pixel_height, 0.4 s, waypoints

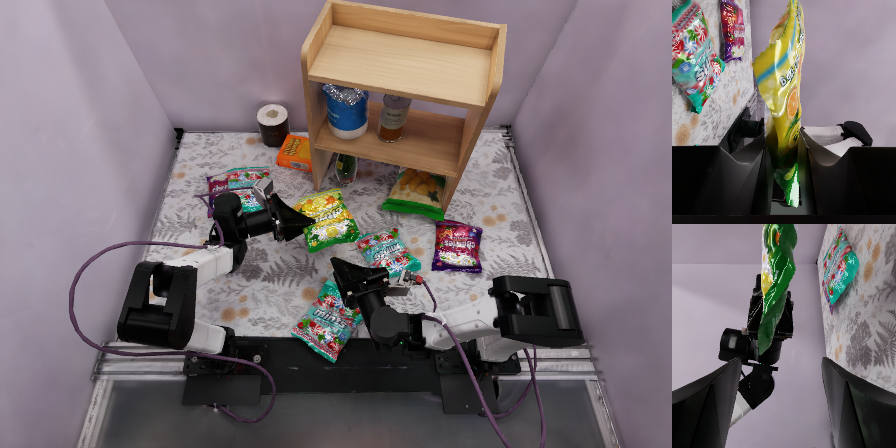R -3 767 340, -33 2 94, 3 100 -1, 65. L -75 759 457, 93 9 36, 9 -100 3, 15. Camera 951, -1 86 51, 100 2 0

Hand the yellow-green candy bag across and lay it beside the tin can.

R342266191500504505501 L311223195498502499485
